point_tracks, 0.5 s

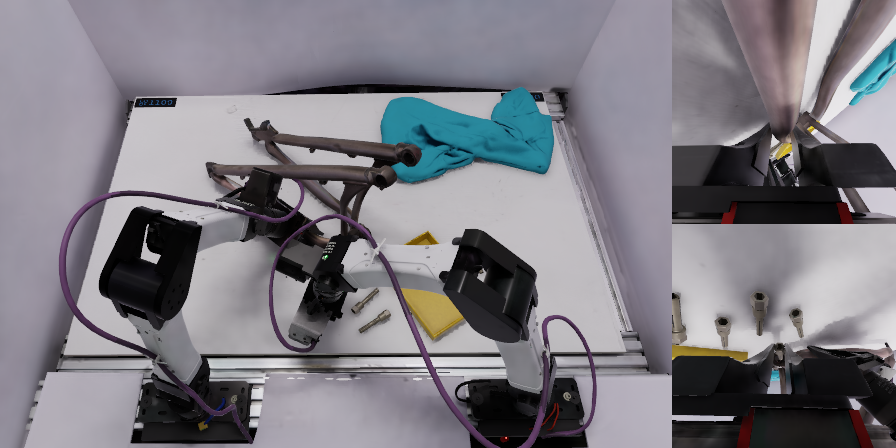R -8 115 996, -8 31 95, -93 -37 5, 17. L -51 29 1057, 45 11 89, 50 -85 -15, 30. Camera 953, -2 -51 -86
0: (336.5, 266.6, 0.882)
1: (340.5, 283.3, 0.995)
2: (323.6, 276.6, 0.997)
10: (282.4, 231.8, 0.950)
11: (318.1, 227.6, 1.053)
12: (306.9, 246.8, 1.060)

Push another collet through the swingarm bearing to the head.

0: (339.5, 264.0, 0.886)
1: (339.1, 279.2, 0.999)
2: (330.1, 275.6, 1.000)
10: (282.4, 231.7, 0.950)
11: (314.7, 233.3, 1.055)
12: (310.2, 241.1, 1.058)
